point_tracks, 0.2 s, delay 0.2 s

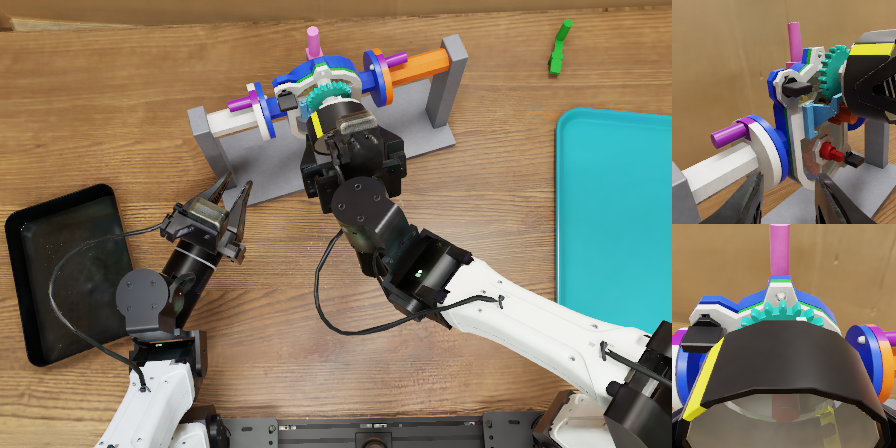R 6 -114 725, -25 -81 54, 96 -26 6, 80. L -130 -51 728, 43 -88 20, 90 44 -3, 26. Camera 908, -2 -33 -94
0: (366.9, 209.3, 0.661)
1: (303.4, 145.6, 0.722)
2: (378.2, 126.0, 0.728)
10: (191.1, 267.8, 0.704)
11: (251.9, 192.7, 0.727)
12: (220.0, 177.3, 0.729)

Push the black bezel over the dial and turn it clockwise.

0: (369.8, 204.9, 0.662)
1: (308.7, 142.2, 0.724)
2: (373.5, 123.3, 0.730)
10: (191.2, 268.0, 0.704)
11: (252.5, 193.0, 0.727)
12: (219.8, 177.2, 0.728)
